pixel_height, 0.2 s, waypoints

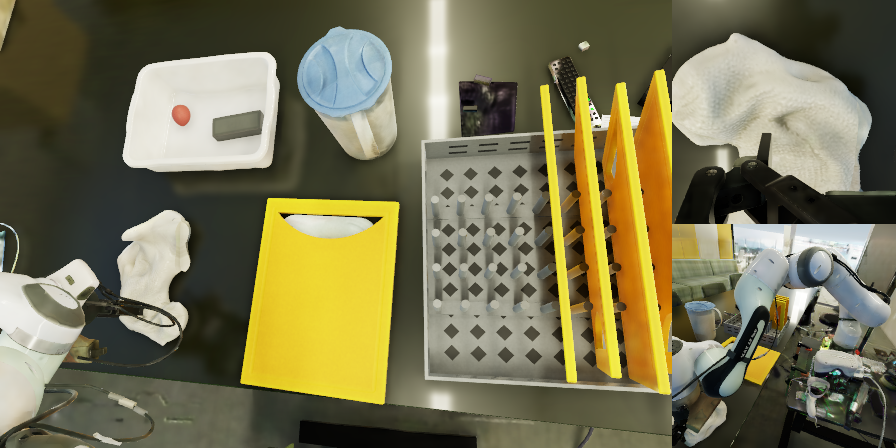R -686 848 68, 0 100 1, -100 0 0, 88. Camera 906, -23 94 26, 97 24 0

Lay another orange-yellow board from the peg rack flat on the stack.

R125312059499500500500
